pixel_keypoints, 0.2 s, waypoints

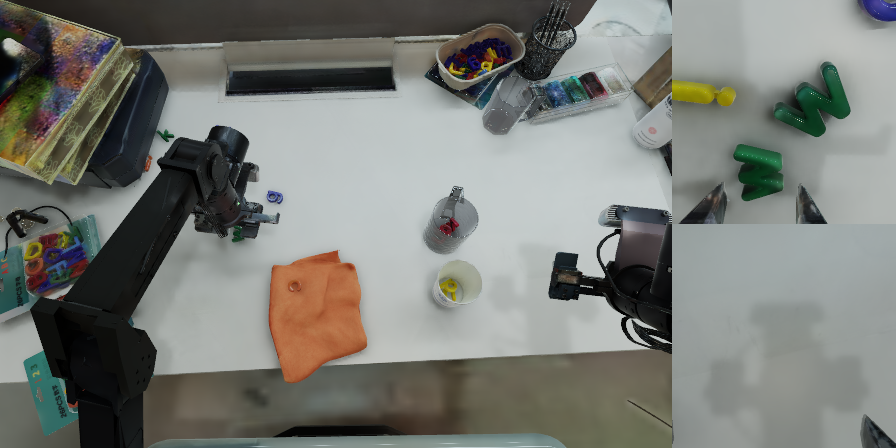R 359 67 607, 6 -14 99, 99 12 -4, 88. L -179 14 778, 0 37 93, 99 12 -5, 35. Camera 755, 0 -37 -93

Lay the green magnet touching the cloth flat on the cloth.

R807609500716563500789578500 L386475513418517510387511511
